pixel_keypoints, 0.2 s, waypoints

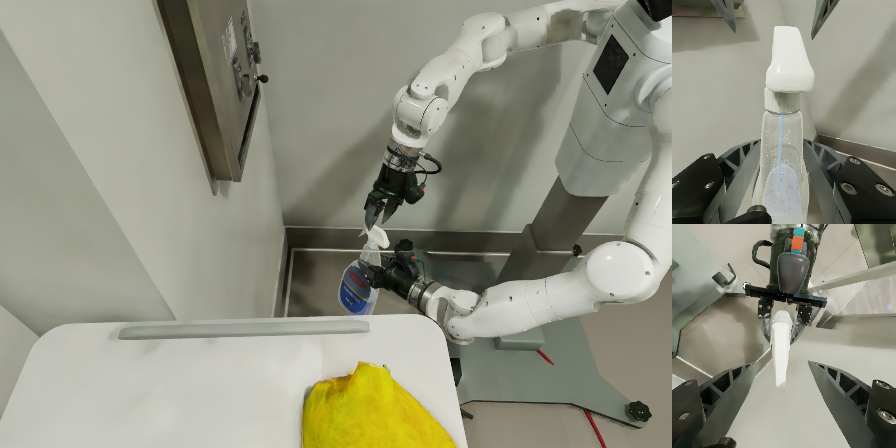R 98 -8 1078, -25 81 53, -63 28 -73, 57. L 81 95 1143, -66 -38 65, 75 -22 63, 40. Camera 651, 0 -64 -77

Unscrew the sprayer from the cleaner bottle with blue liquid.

R553448516546503512530516519 L565586500534552489528555511
